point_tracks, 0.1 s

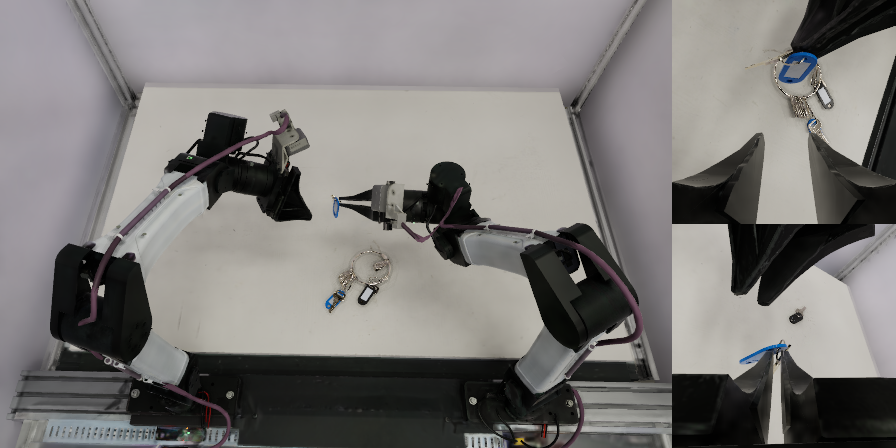R 16 -41 911, -99 -7 11, 6 -100 -6, 2. L -59 -32 912, 84 14 53, 37 56 -74, 33. Camera 956, 0 -50 -87
0: (410.3, 206.0, 0.898)
1: (344.4, 207.9, 0.911)
2: (345.2, 195.9, 0.910)
10: (243.1, 195.3, 0.848)
11: (308.6, 214.4, 0.892)
12: (299.4, 199.2, 0.931)

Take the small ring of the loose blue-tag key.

0: (416.6, 206.9, 0.893)
1: (351.4, 210.0, 0.921)
2: (351.5, 199.4, 0.917)
10: (238.8, 193.1, 0.837)
11: (305.3, 212.1, 0.881)
12: (296.3, 196.5, 0.920)
